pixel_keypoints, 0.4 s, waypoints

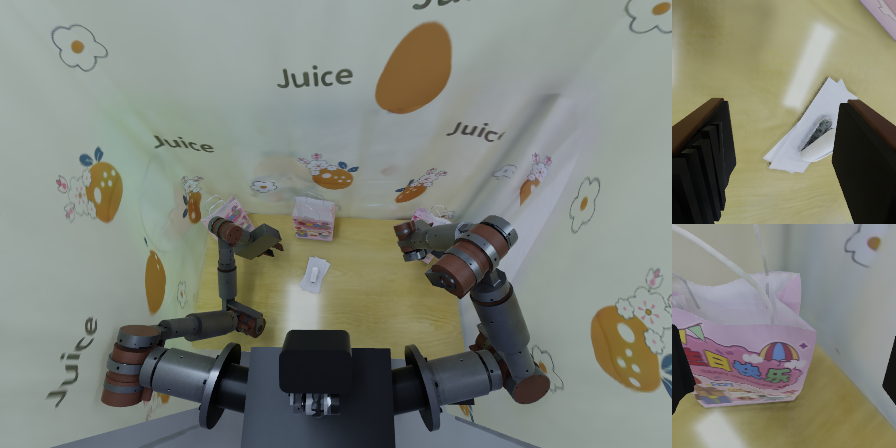R 345 32 1112, 50 -17 85, 75 57 -33, 72. L -226 98 1255, 47 33 82, 82 -51 -27, 37. Camera 1309, 1 -40 -92

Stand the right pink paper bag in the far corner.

done
